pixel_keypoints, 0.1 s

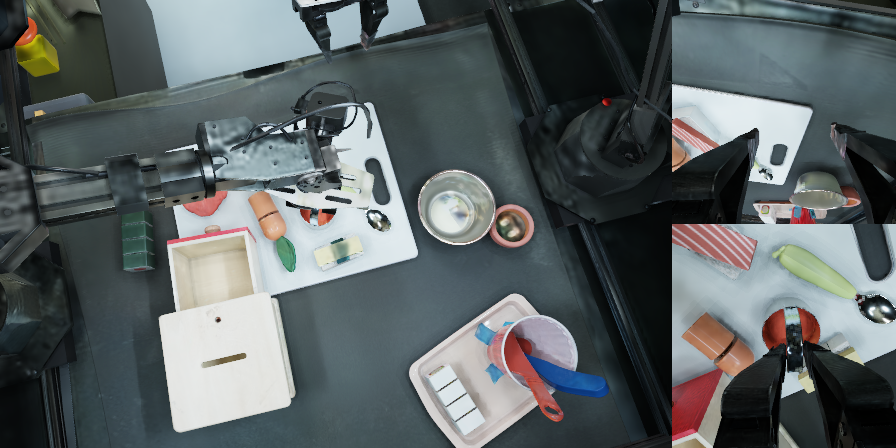R -28 -34 709, 2 13 99, 98 19 -4, 12. L 17 -270 755, 3 50 87, 89 -40 20, 55. Camera 769, 1 -22 -97

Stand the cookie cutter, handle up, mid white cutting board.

R472435509459457508494466508 L510139500533228501488254499
